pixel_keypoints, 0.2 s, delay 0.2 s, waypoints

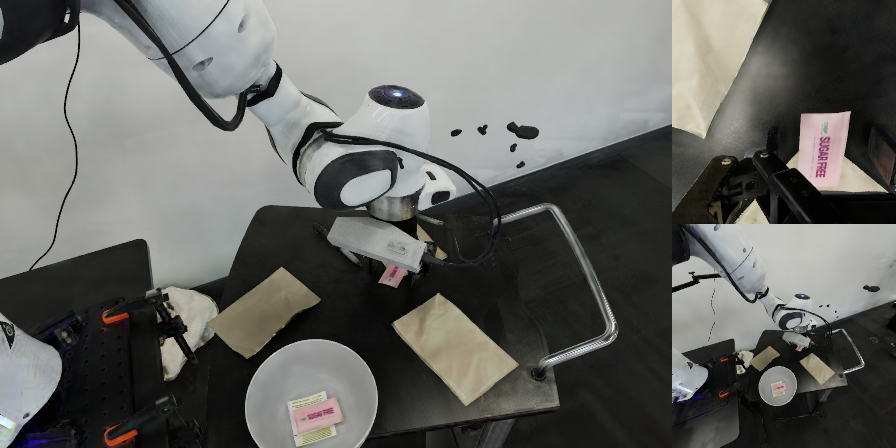R 97 88 800, 7 72 69, -88 -28 38, 67. Camera 632, -7 -72 -69

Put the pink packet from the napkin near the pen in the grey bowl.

R555501499576586501533564497
